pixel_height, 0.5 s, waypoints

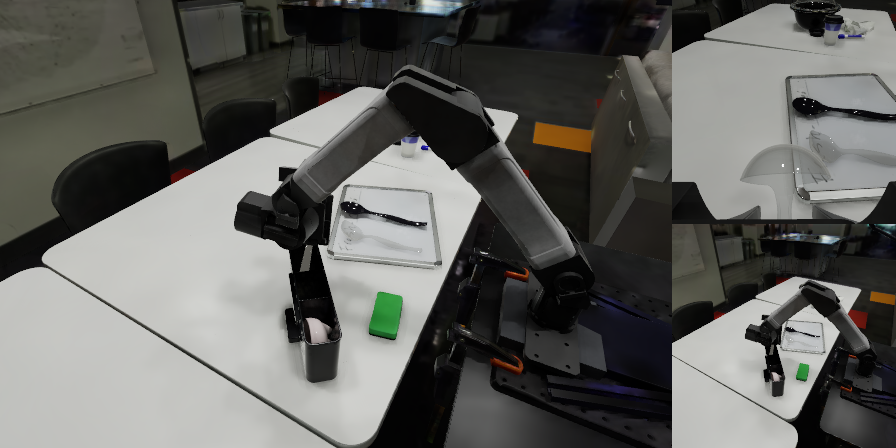R -46 466 622, 16 38 91, 98 1 -18, 43. Camera 591, 0 58 81, 100 -1 0

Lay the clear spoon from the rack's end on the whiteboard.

R313229128501500501457
